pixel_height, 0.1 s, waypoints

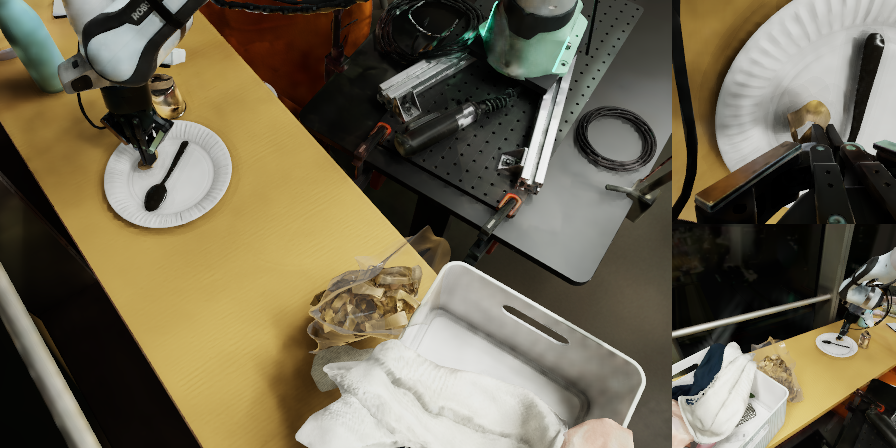R -334 886 592, 5 96 -29, 95 -14 -29, 5. Camera 919, 0 89 46, 100 0 0

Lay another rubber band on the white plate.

R149156034500500500512
